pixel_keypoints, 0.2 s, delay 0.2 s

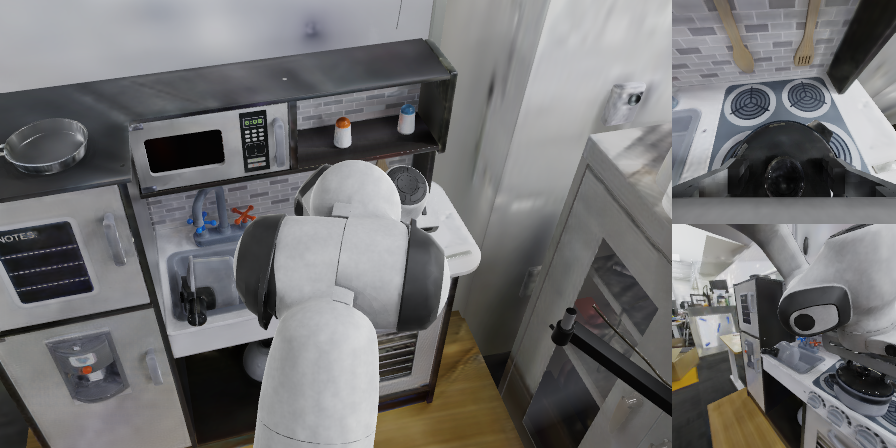R 86 19 1285, -8 28 96, 99 -8 11, 65. Camera 991, 2 -72 -69

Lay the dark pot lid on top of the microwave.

R553489497521518497566513497
